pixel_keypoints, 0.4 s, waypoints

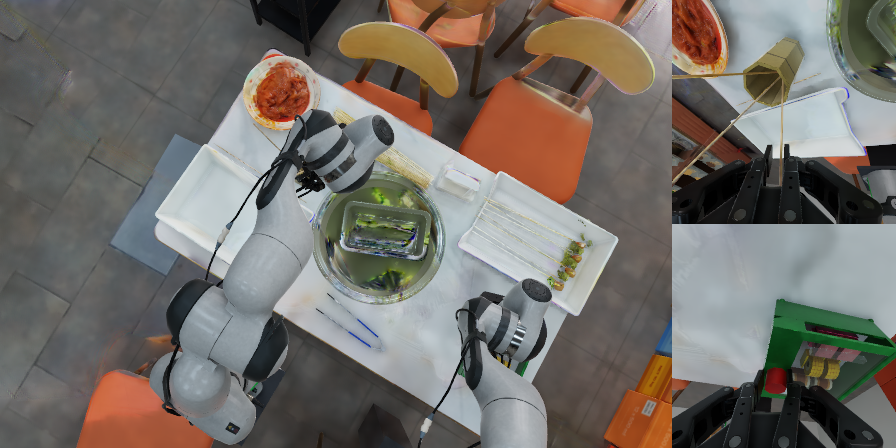R 403 358 1357, -11 60 79, 97 23 -3, 33. L -112 -128 1270, -59 18 78, 44 89 12, 18. Camera 1475, 0 -14 -99

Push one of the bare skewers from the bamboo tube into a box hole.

R659667503636692503652696503 L480412496456438497452423498
